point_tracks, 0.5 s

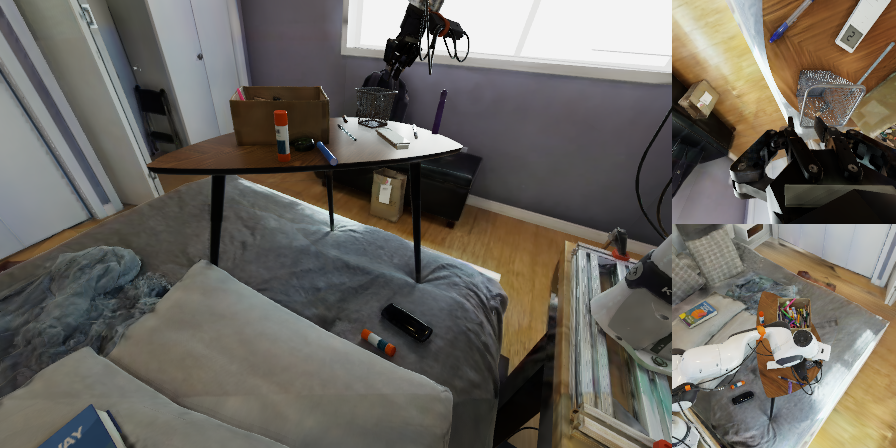R 168 -449 812, -32 63 71, -76 28 -59, 33. Camera 241, 3 -81 -58
0: (412.4, 30.4, 0.727)
1: (397.1, 76.1, 0.828)
2: (386.0, 75.2, 0.797)

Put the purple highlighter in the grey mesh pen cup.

0: (489.1, 19.9, 0.619)
1: (455.0, 69.4, 0.728)
2: (447.5, 70.6, 0.686)
